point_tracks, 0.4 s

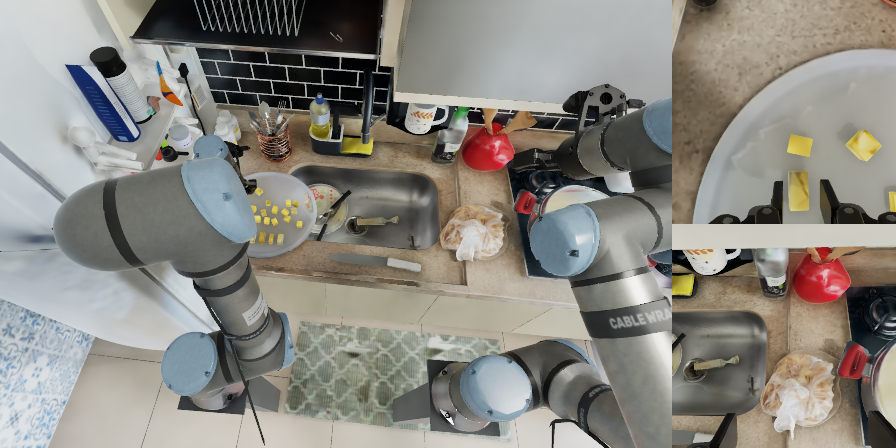R 402 -109 695, 2 1 100, 100 9 -2, 88. L -305 -90 1118, -3 27 96, 99 -10 6, 29. Camera 970, 1 -51 -86
0: (580.5, 156.7, 0.575)
1: (512.1, 166.6, 0.696)
2: (567.1, 171.1, 0.694)
10: (230.3, 180.7, 1.003)
11: (247.6, 194.8, 1.120)
12: (232.1, 196.2, 1.117)

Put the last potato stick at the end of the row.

0: (580.5, 156.7, 0.575)
1: (512.1, 166.5, 0.696)
2: (567.1, 171.0, 0.694)
10: (232.3, 186.1, 1.023)
11: (249.0, 199.5, 1.140)
12: (233.9, 200.9, 1.137)
